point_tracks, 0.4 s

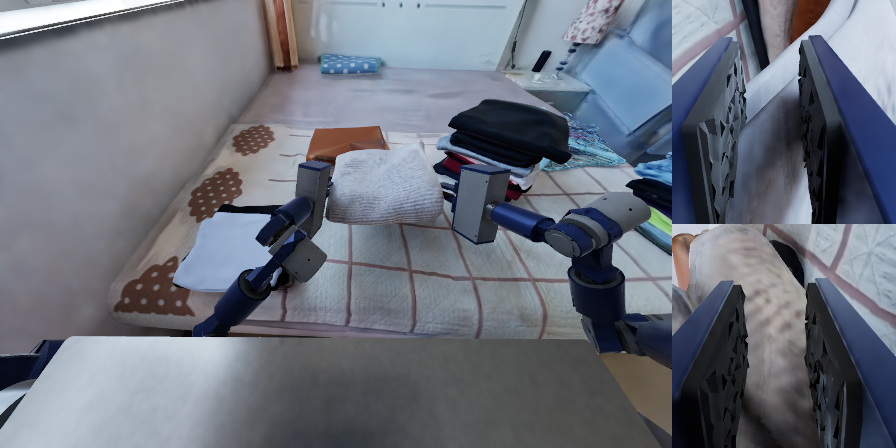R 285 -95 589, -15 -39 91, 9 91 40, 16. L -23 -101 593, 23 -36 90, 16 -90 -40, 15. Base. Camera 539, 2 -65 -76
0: (473.9, 202.2, 0.480)
1: (442.4, 182.5, 0.582)
2: (441.0, 195.3, 0.596)
10: (313.1, 198.2, 0.485)
11: (328.4, 180.7, 0.586)
12: (326.6, 193.1, 0.600)
base: (0.000, 0.000, 0.000)

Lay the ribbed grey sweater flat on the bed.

0: (473.7, 210.9, 0.485)
1: (442.4, 190.0, 0.587)
2: (441.0, 202.5, 0.601)
10: (314.5, 206.3, 0.490)
11: (329.6, 187.6, 0.592)
12: (327.7, 199.4, 0.605)
base: (0.000, 0.000, -0.001)
